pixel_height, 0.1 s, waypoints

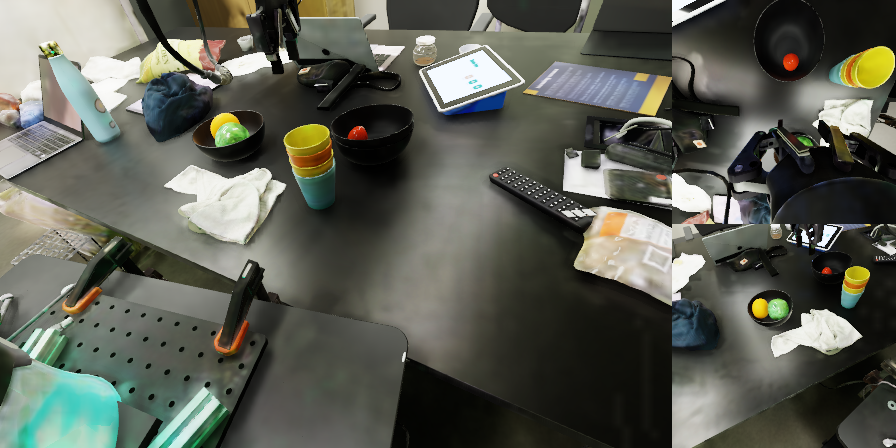R -128 225 674, 0 100 -3, -35 -3 -94, 62. Camera 425, -9 71 70, 99 13 0

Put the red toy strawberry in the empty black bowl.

R339074177504456502499
